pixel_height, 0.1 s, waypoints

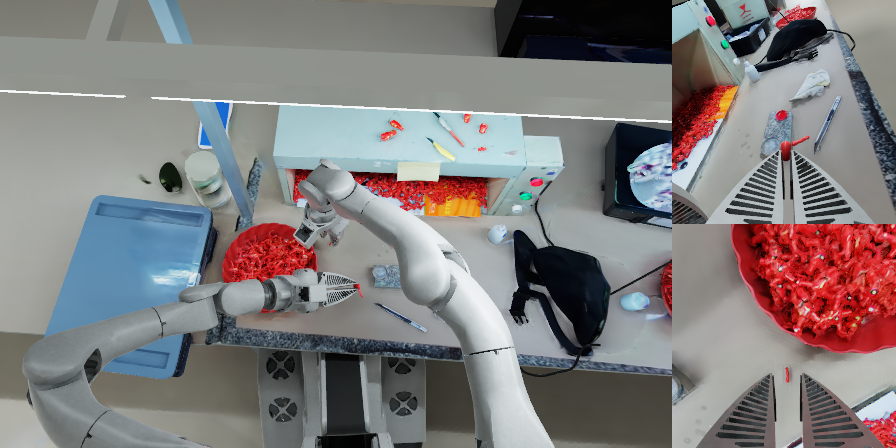R -29 1257 506, 4 100 4, -78 0 63, 29. L 26 1210 357, 77 58 25, 4 34 -94, 8. Camera 1308, -1 92 40, 100 1 0

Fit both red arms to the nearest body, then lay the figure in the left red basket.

R330239041499500500495 L351287098500500500492
